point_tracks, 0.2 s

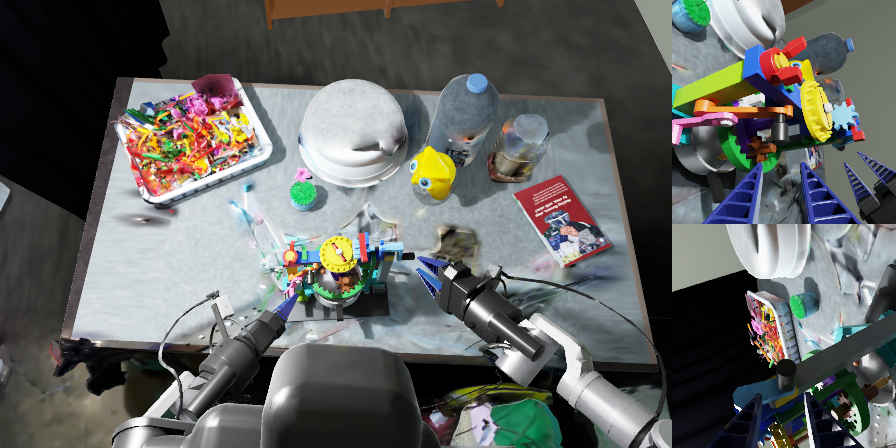R 182 87 1115, -52 -50 69, 2 80 60, 32. L -93 153 1078, 49 -61 62, 51 -38 -77, 29. Camera 1326, 2 -40 -91
0: (460.2, 298.8, 1.032)
1: (422.6, 255.7, 1.100)
2: (420.8, 274.1, 1.131)
10: (256.6, 342.3, 1.004)
11: (296.2, 295.4, 1.059)
12: (285.7, 301.7, 1.097)

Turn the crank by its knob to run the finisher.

0: (459.4, 303.1, 1.039)
1: (422.0, 260.1, 1.107)
2: (420.3, 278.1, 1.138)
10: (256.6, 342.4, 1.004)
11: (296.4, 295.3, 1.059)
12: (285.5, 301.8, 1.098)
